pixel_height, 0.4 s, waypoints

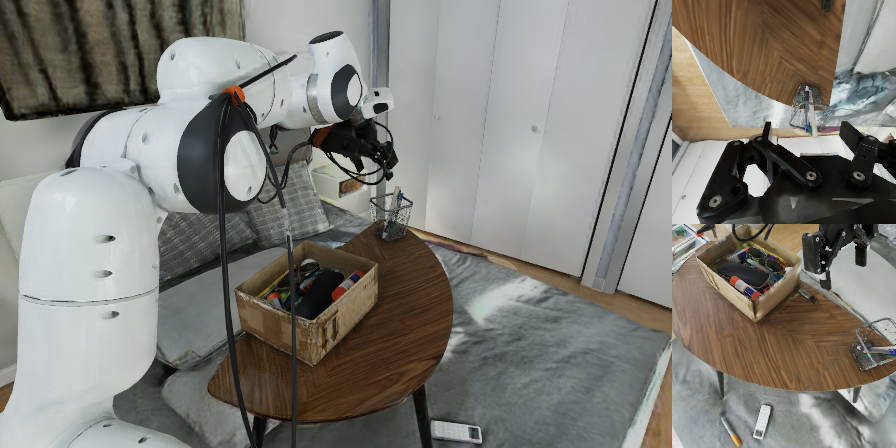R 80 347 935, 28 92 28, -71 0 71, 89. Camera 583, -2 45 89, 100 5 0

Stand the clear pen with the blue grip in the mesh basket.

R376174236501500500500
